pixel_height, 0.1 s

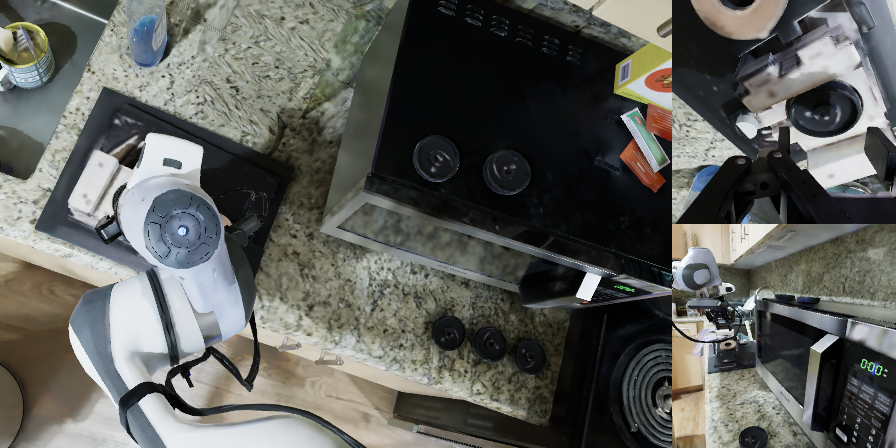R -63 873 223, -17 93 32, -80 6 -60, 57. Camera 1006, 24 95 22, 97 -24 0

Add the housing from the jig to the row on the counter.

R133193123494500504501
